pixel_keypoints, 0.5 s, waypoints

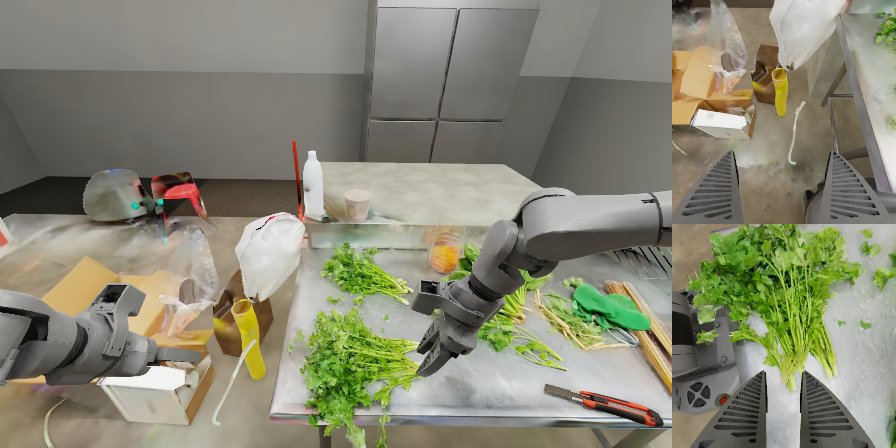R 192 301 601, -25 79 55, 27 -49 83, 45. L -349 271 553, -2 49 87, 100 1 1, 119. Base. Camera 636, 1 -86 -51

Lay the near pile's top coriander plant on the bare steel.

R609672530583733532583698521 L292691500364698500296698500
